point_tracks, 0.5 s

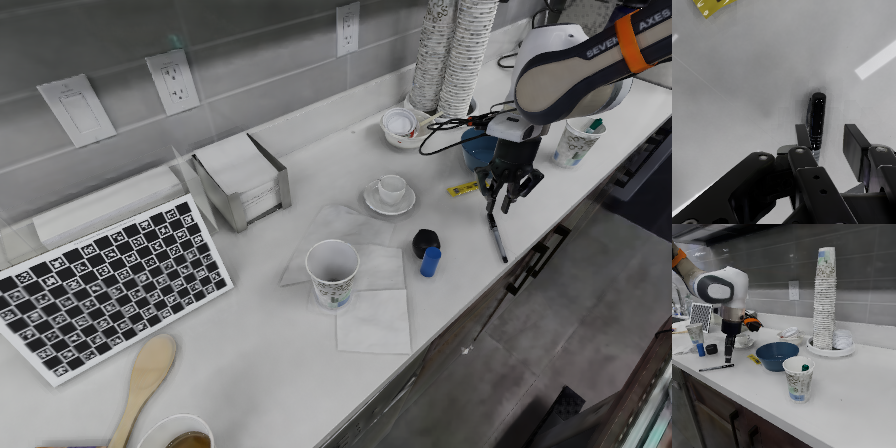R 353 -38 767, -2 84 55, 100 4 -2, 28. Camera 581, 1 -67 -74
0: (514.2, 154.9, 0.702)
1: (486.6, 206.4, 0.768)
2: (508.9, 207.2, 0.767)

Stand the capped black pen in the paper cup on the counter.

0: (508.5, 164.0, 0.720)
1: (482.3, 213.7, 0.785)
2: (504.0, 214.5, 0.785)
